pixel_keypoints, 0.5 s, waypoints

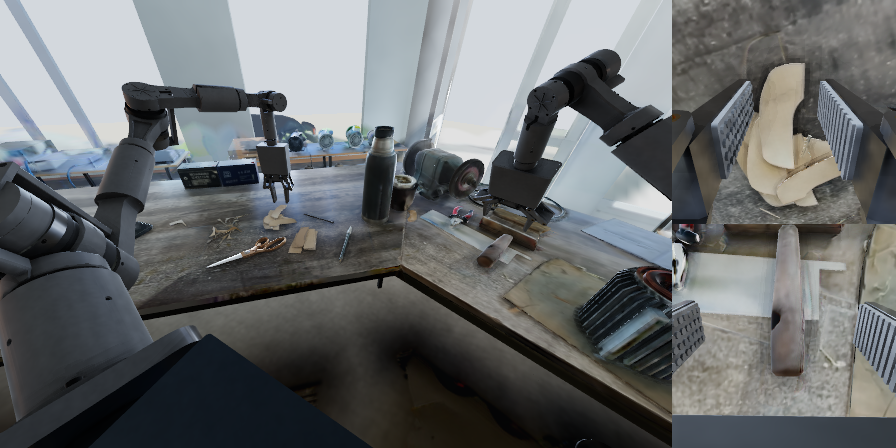R 426 -10 574, 38 52 76, 65 44 -62, 81. L -204 -94 846, 1 82 58, 99 9 -13, 39. Base. Head 29 35. Camera 460, 0 -82 -58

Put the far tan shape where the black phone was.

R679449500 L441428520455474518437471519 B500500500 E500500
